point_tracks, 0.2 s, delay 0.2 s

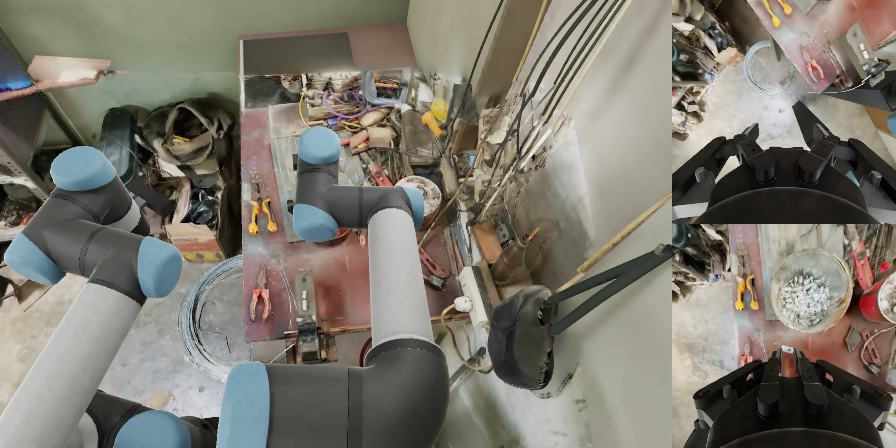R -47 -13 1039, -6 44 90, 99 -9 11, 18. L -368 78 881, 0 55 83, 83 47 -31, 85. Camera 1098, 0 -52 -86
0: (317.2, 192.9, 0.931)
1: (307.9, 219.4, 1.037)
2: (324.2, 217.9, 1.041)
10: (126.8, 230.5, 0.781)
11: (169.5, 276.5, 0.865)
12: (132.8, 250.2, 0.898)

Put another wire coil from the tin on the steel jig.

0: (303.6, 252.4, 0.906)
1: (299.6, 272.7, 1.013)
2: (308.3, 271.9, 1.015)
10: (126.8, 230.6, 0.781)
11: (169.5, 276.5, 0.865)
12: (132.8, 250.3, 0.898)
